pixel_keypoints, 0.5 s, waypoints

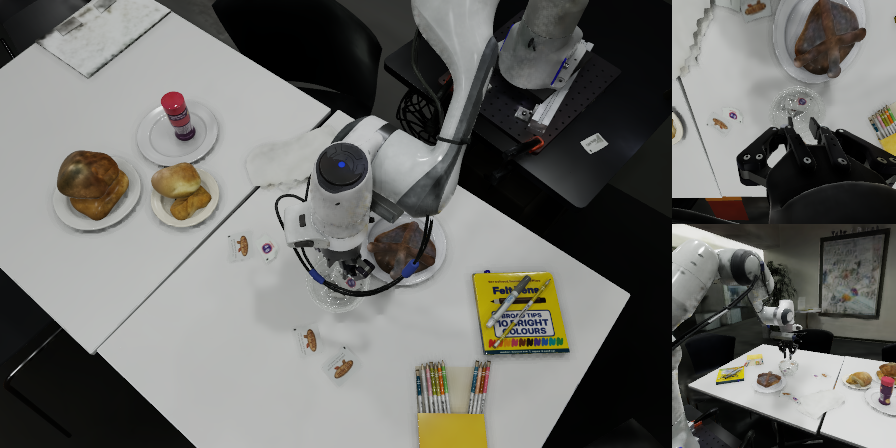R 7 81 1002, 0 45 89, 76 58 -29, 35. Camera 1037, 0 -46 -89

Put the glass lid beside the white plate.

R504525504494554503513578504
